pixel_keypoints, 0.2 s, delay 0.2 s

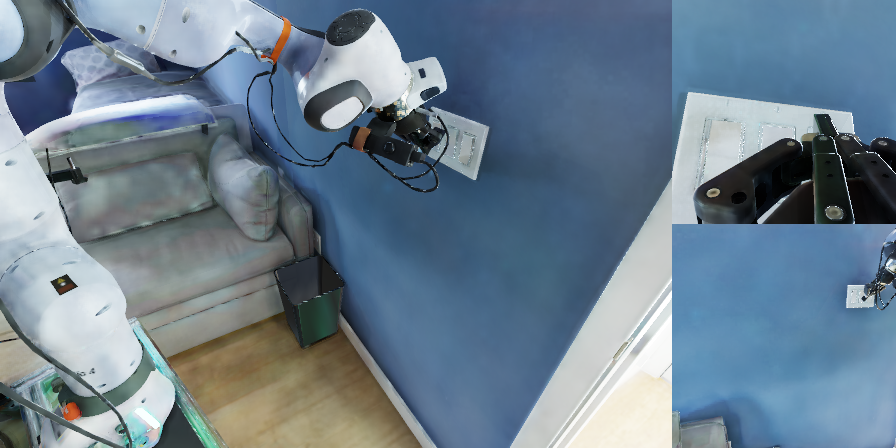R 199 -167 734, 53 31 79, -68 -40 61, 0. Camera 658, -2 -83 -56

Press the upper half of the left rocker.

R572344516597391511587386516
